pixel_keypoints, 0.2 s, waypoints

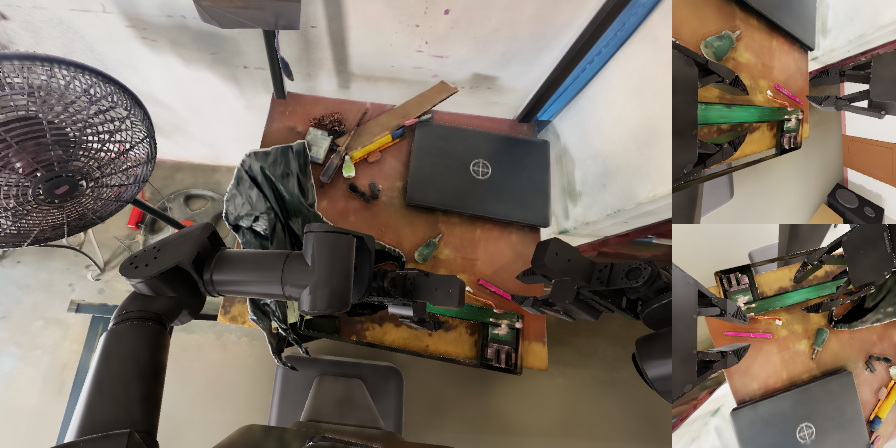R 370 130 617, -20 20 96, 45 -85 27, 34. L 217 171 655, 69 33 64, -18 94 -30, 62. Camera 717, 0 -31 -95

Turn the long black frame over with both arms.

R742597501681614501688581499 L573606512603633522604611499
